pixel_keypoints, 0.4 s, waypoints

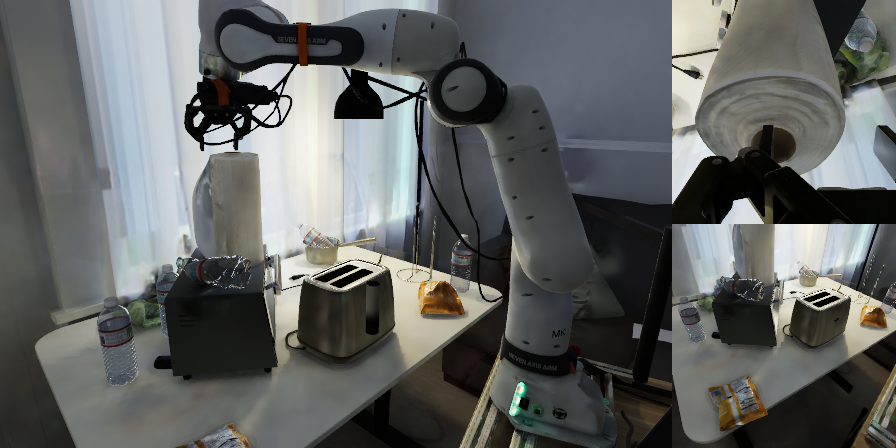R -277 -181 924, -20 79 58, -89 11 -44, 73. Camera 567, 0 -97 -26

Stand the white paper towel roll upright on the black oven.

R408286452429365460382366452
